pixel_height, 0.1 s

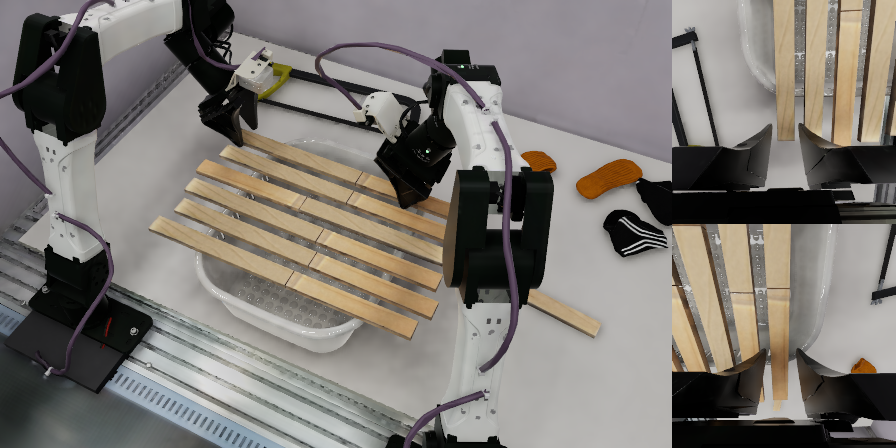R 117 755 682, -43 87 23, 45 -2 89, 43. L -152 752 815, 61 75 -27, -44 3 -90, 42. Camera 904, 0 78 63, 100 0 0

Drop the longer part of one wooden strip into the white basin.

R408189146499500501499 L248132142497500502499
